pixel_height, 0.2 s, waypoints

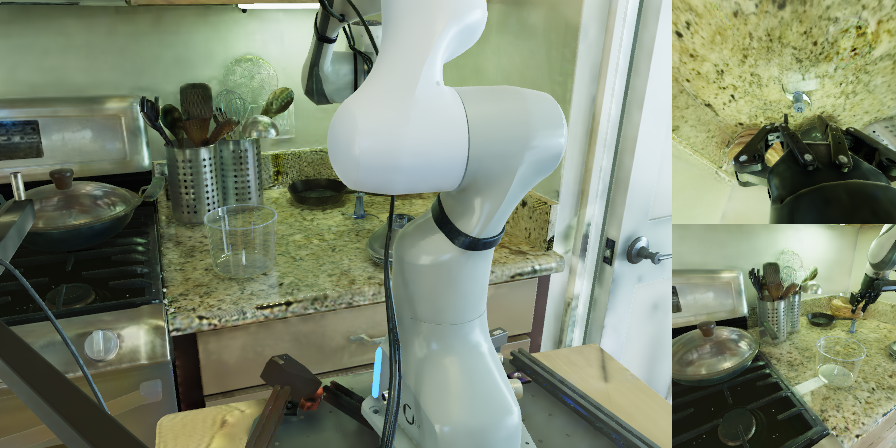R 54 364 1275, -2 96 27, -99 1 -11, 52. Camera 475, 0 36 93, 100 1 0

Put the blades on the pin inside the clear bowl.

R360175105501499501501
